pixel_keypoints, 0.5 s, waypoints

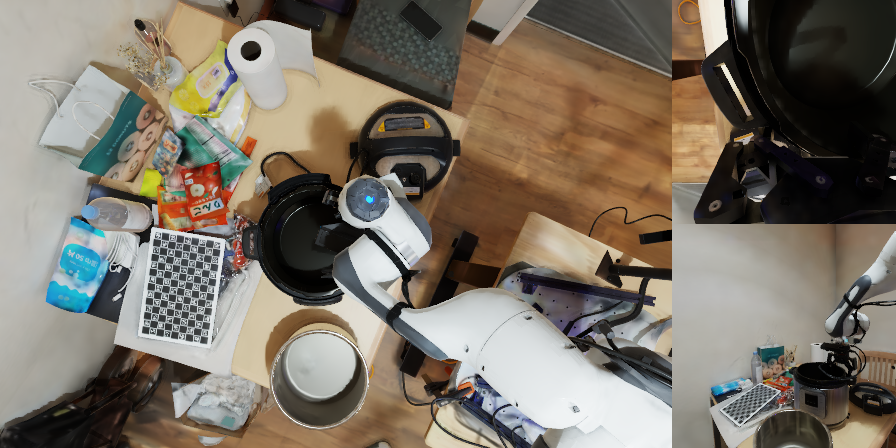R 44 -33 1036, -2 1 100, -94 -35 -1, 88. Camera 1238, 0 -4 -100

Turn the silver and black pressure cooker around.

R537521502544550499522494504
